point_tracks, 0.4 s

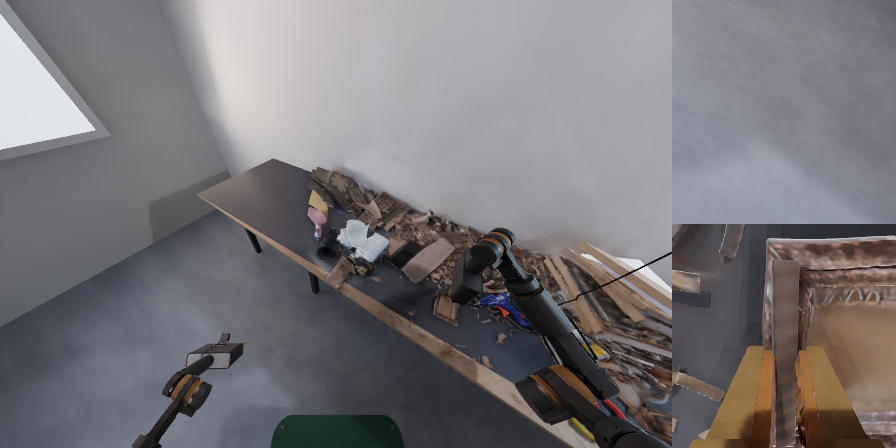R 394 237 642, 0 73 69, -48 60 -64, 5. L -415 482 753, 0 26 97, 100 -2 1, 72. Base. Camera 640, 0 -73 -69
0: (468.4, 274.2, 0.559)
1: (451.7, 290.2, 0.650)
2: (451.0, 296.4, 0.634)
10: (213.5, 357.2, 0.637)
11: (243.9, 344.1, 0.753)
12: (220.8, 344.6, 0.753)
base: (0.000, 0.000, 0.000)

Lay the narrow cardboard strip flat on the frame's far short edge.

0: (468.3, 274.4, 0.560)
1: (451.7, 289.1, 0.653)
2: (450.8, 297.8, 0.631)
10: (213.6, 357.2, 0.637)
11: (243.9, 344.0, 0.753)
12: (220.8, 344.6, 0.753)
